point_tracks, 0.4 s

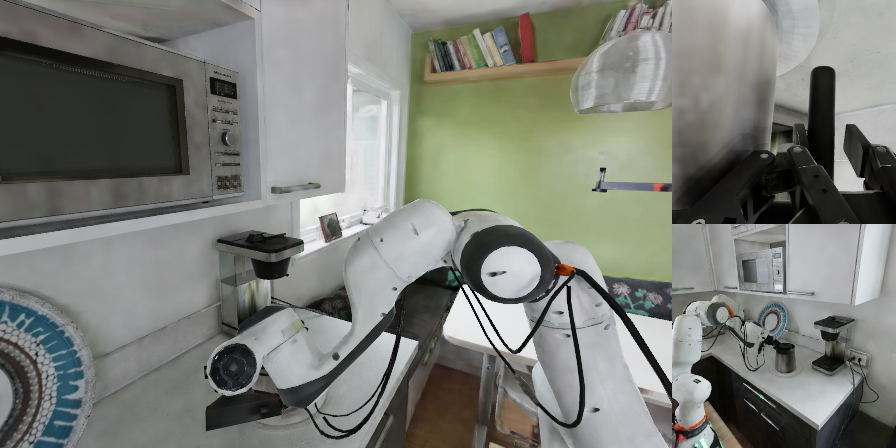R -241 353 799, -24 39 89, -96 4 -28, 29. Camera 613, 1 -98 -20
0: (236.1, 367.6, 0.693)
1: (248.2, 366.1, 0.806)
2: (227.3, 369.4, 0.792)

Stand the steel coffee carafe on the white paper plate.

0: (237.7, 370.8, 0.691)
1: (249.8, 369.6, 0.803)
2: (229.0, 372.9, 0.790)
